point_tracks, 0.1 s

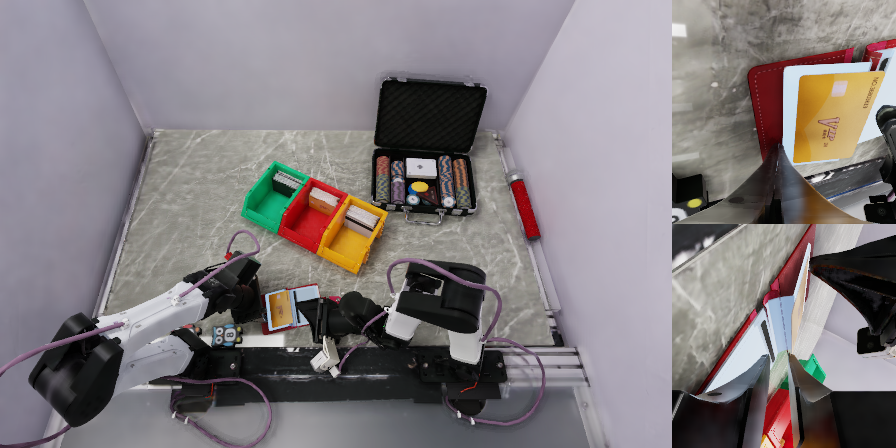R -79 210 960, -90 15 42, -44 -40 -81, 17. L -179 224 958, 27 29 92, 93 -33 -17, 0. Camera 960, 2 -51 -86
0: (348.2, 306.8, 0.909)
1: (307.4, 311.3, 0.974)
2: (299.8, 307.9, 0.945)
10: (238.3, 311.4, 0.848)
11: (266.3, 314.4, 0.957)
12: (259.0, 316.8, 0.960)

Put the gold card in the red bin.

0: (341.9, 307.9, 0.909)
1: (300.3, 312.1, 0.971)
2: (293.0, 308.8, 0.941)
10: (239.1, 311.8, 0.850)
11: (266.8, 314.7, 0.959)
12: (259.5, 317.1, 0.962)
